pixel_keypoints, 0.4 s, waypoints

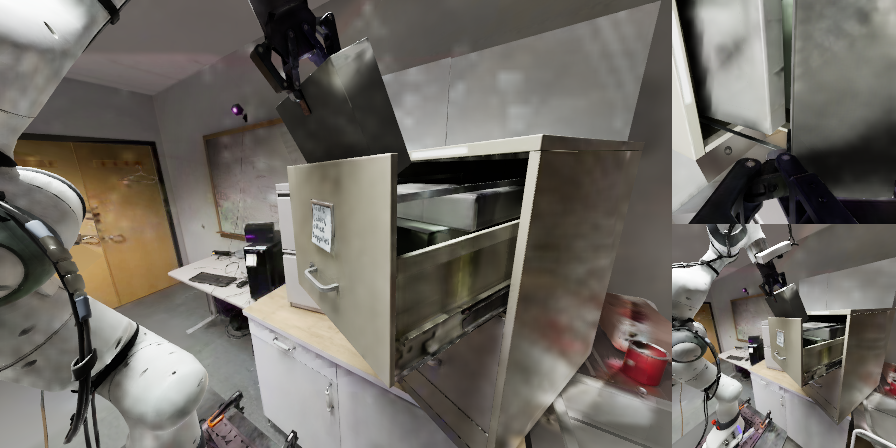R -24 -203 367, 41 74 54, -73 62 -30, 56. Camera 730, -5 -97 -23

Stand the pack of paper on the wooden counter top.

R382192769434286737422302782
